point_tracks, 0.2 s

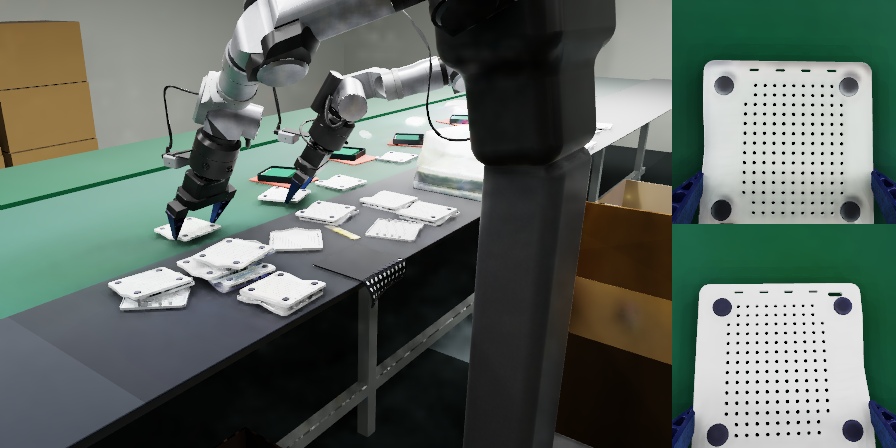R -101 -76 1533, -53 71 47, 31 -35 88, 101. L -299 8 1308, -38 73 57, 58 -30 76, 101. Camera 454, 0 -94 -34
0: (320.5, 156.3, 1.477)
1: (285.9, 200.9, 1.480)
2: (303.9, 186.0, 1.586)
10: (208.7, 184.0, 1.240)
11: (214.7, 219.4, 1.354)
12: (171.7, 236.7, 1.262)

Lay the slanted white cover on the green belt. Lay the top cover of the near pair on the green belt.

0: (319.6, 157.1, 1.474)
1: (285.8, 201.0, 1.481)
2: (302.1, 187.5, 1.578)
10: (209.2, 183.8, 1.241)
11: (213.5, 219.9, 1.351)
12: (174.2, 235.7, 1.267)
